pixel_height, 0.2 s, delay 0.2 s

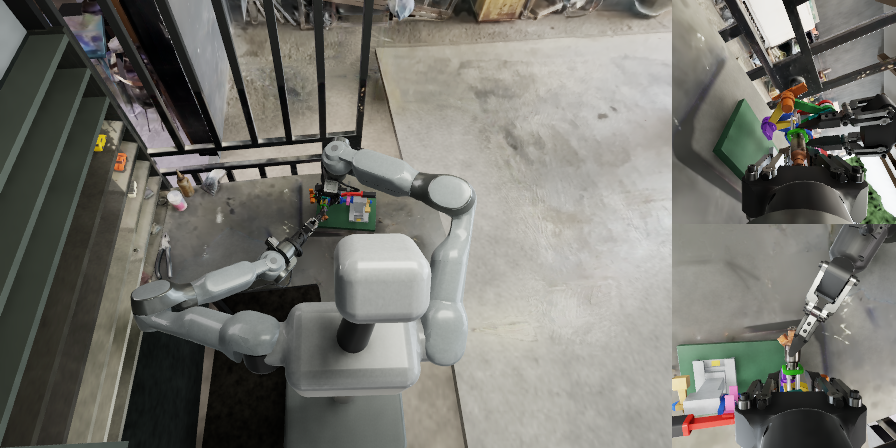R -44 1141 725, -15 98 9, -98 -15 8, 36. L -53 1156 692, 54 19 82, 37 -93 -3, 24. Camera 1283, 0 87 49, 100 0 0

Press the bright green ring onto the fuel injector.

R324206135500500500502 L322214128500500500476
